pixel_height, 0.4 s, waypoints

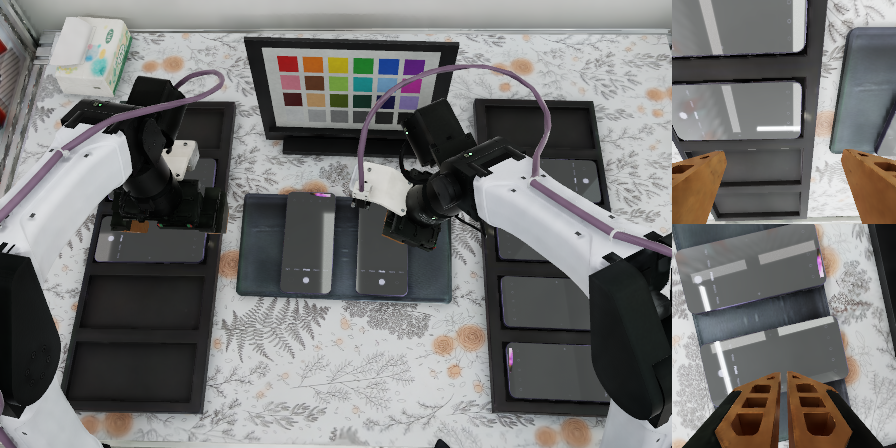R 64 793 368, -40 90 14, 27 -3 96, 3. L -235 772 357, 1 100 1, 100 -1 -4, 91. Camera 863, -2 91 42, 100 2 0

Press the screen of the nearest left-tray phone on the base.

R386233054494495499499 L173227098500501501499
